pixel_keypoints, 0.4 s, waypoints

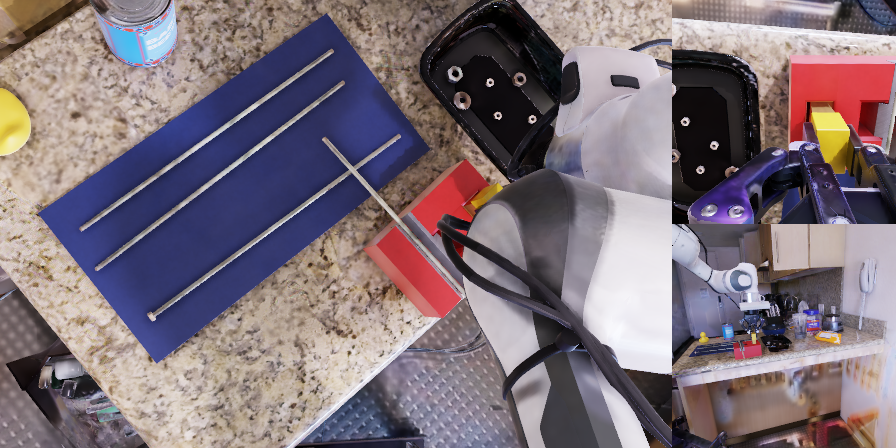R 158 -18 655, -19 11 97, -72 66 -22, 23. Camera 708, 19 -11 -98

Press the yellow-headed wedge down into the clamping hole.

R749430436685454444670475452
